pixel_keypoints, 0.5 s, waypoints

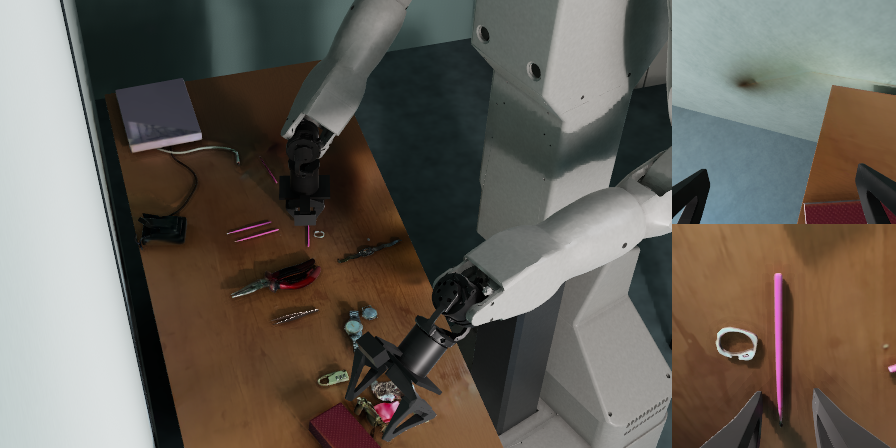R -63 -13 2188, 1 71 71, -100 2 -1, 31. L 50 272 1519, -61 79 11, -54 -51 68, 89. Base. Camera 1544, 0 -71 -70

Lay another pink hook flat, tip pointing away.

R469428500478491500469492501 L585686500514747500556818500 B500500500
